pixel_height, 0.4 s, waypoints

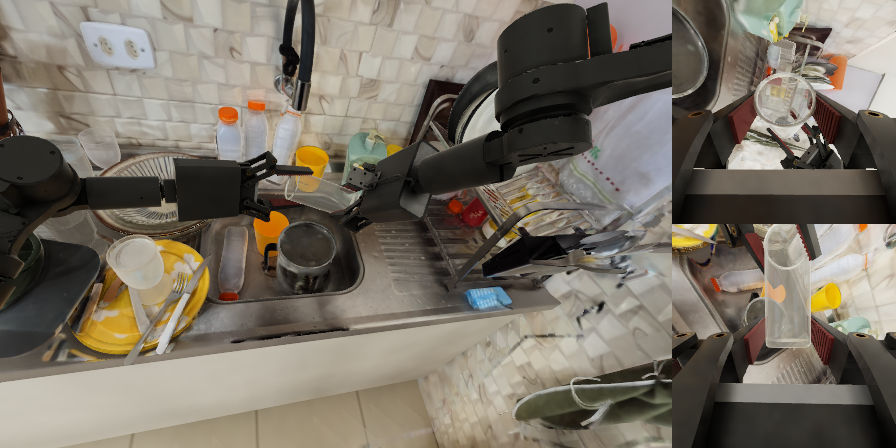R 92 379 402, -27 79 55, 27 -49 83, 50. L 17 386 435, 90 14 41, 2 -96 28, 58. Camera 721, 15 73 67, 98 -21 0

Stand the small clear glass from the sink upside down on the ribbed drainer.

R342203342500500500491 L303187336500501500520
